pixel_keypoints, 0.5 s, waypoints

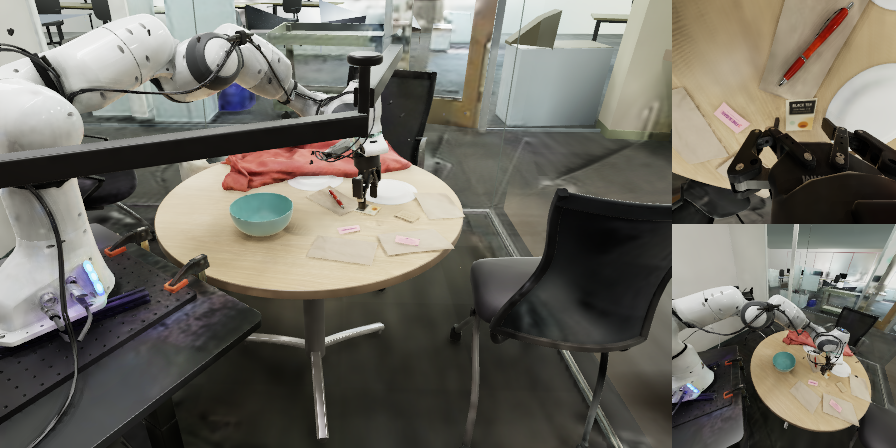R 93 -66 1348, 5 88 48, 48 -44 76, 76. Camera 632, 0 -87 -49

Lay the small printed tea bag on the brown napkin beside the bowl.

R531417508523484504538463510
